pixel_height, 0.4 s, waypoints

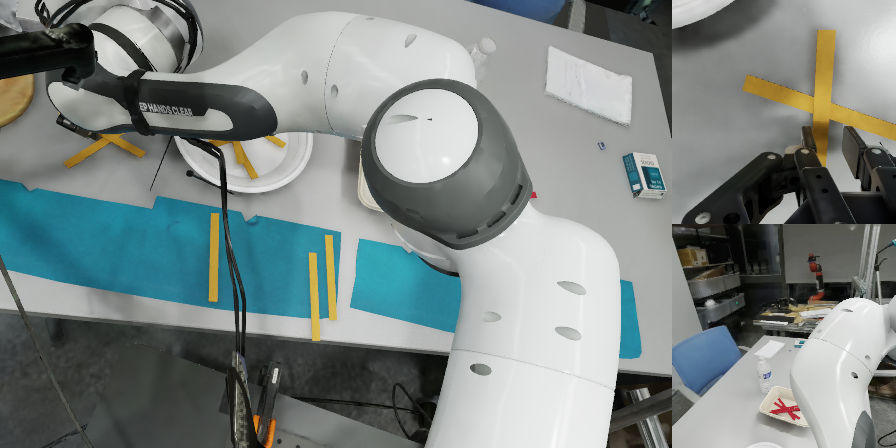R -99 839 480, 1 100 -4, -40 -3 -92, 27. Camera 865, 29 88 38, 95 -31 0

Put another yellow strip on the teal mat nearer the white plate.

R093125013504501502499
